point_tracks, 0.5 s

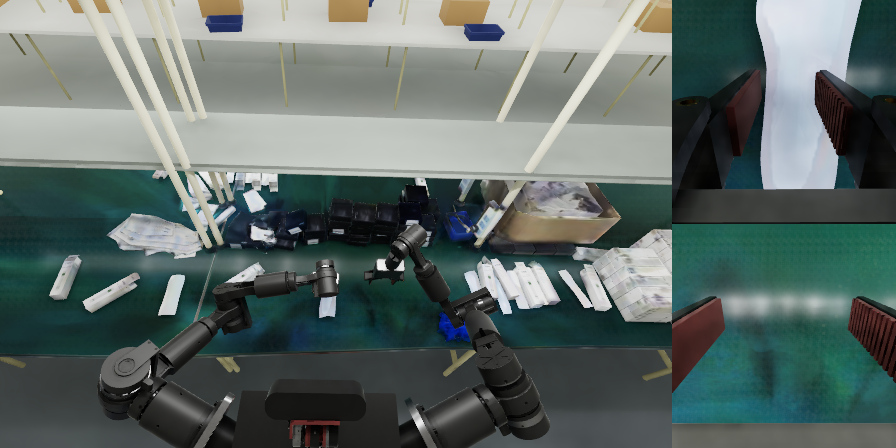R 179 231 1258, -3 43 90, 100 3 2, 83. L -42 281 1291, -2 43 90, 100 5 0, 38. Camera 1248, 3 -62 -78
0: (386.0, 273.3, 1.150)
1: (368.0, 281.6, 1.258)
2: (393.7, 282.2, 1.259)
10: (325.5, 285.2, 1.183)
11: (332.8, 293.1, 1.291)
12: (318.7, 292.4, 1.291)

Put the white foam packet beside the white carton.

0: (385.4, 273.3, 1.150)
1: (367.2, 281.8, 1.257)
2: (393.5, 282.4, 1.259)
10: (289.7, 280.3, 1.162)
11: (300.7, 290.9, 1.264)
12: (290.3, 286.8, 1.274)
